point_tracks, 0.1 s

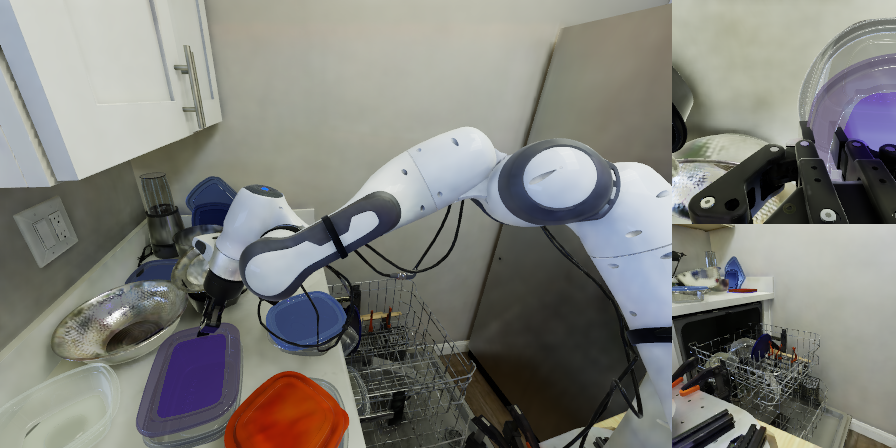R -284 227 602, -46 84 31, 26 46 -85, 18. Camera 551, 1 -91 -42
0: (222.8, 286.4, 0.565)
1: (205.6, 322.3, 0.618)
2: (203.2, 335.9, 0.586)

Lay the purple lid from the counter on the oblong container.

0: (224.2, 286.5, 0.565)
1: (206.4, 325.6, 0.610)
2: (205.1, 332.8, 0.593)
